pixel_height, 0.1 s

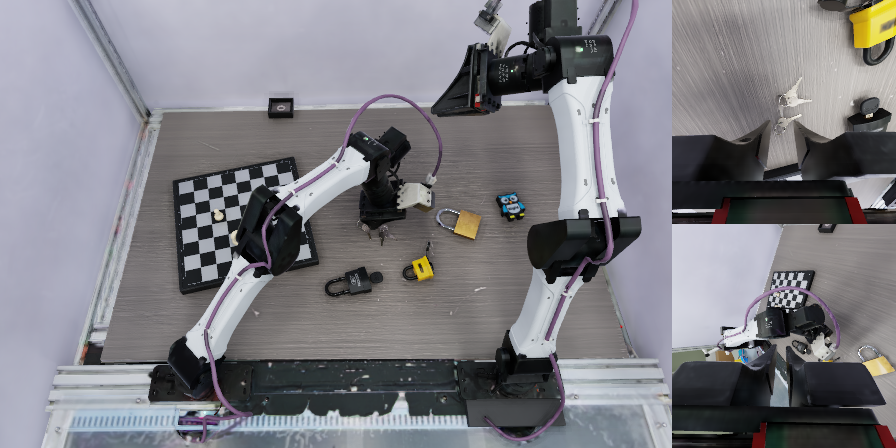R 165 579 558, -80 49 34, 59 70 40, 15. L 70 910 531, 32 95 -7, -13 -3 -99, 32. Camera 953, -2 87 49, 100 3 0

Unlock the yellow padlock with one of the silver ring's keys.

R441107374500500500499 L380222029500498500500
